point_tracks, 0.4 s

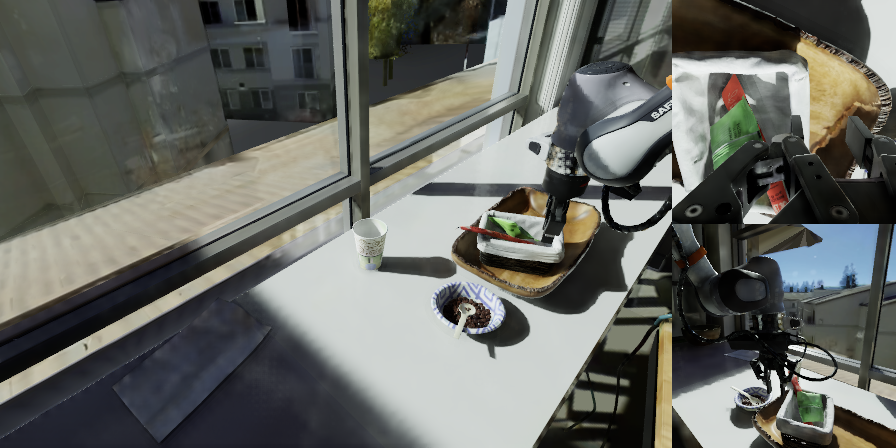R 452 17 810, 11 76 64, -41 63 -67, 38. Camera 661, -6 -82 -56
0: (563.6, 185.9, 0.732)
1: (548.5, 223.7, 0.829)
2: (547.6, 241.0, 0.790)

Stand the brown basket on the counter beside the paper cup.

0: (562.6, 183.9, 0.738)
1: (547.2, 221.0, 0.836)
2: (546.2, 238.7, 0.797)
